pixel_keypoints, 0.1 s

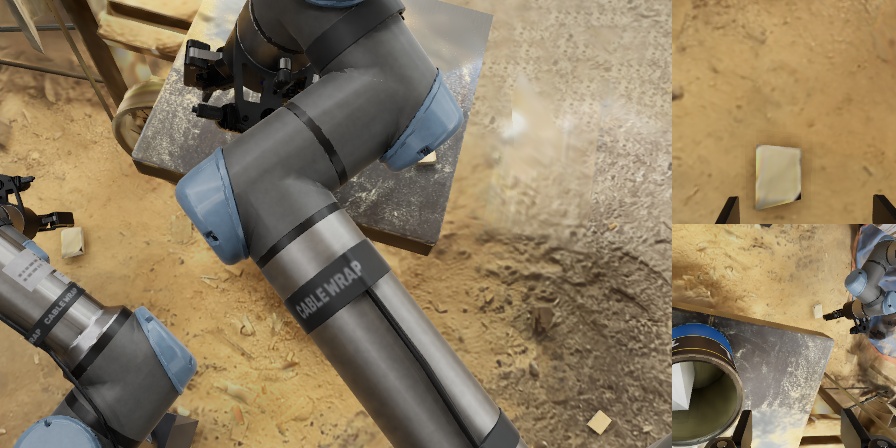R -114 -143 746, -37 15 92, -93 -13 -35, 63. L -624 6 1453, 12 4 99, 97 -21 -11, 88. Camera 1586, 4 -25 -97

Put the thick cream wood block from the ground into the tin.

R428251500433322499366302501 L207527553253516551211528546
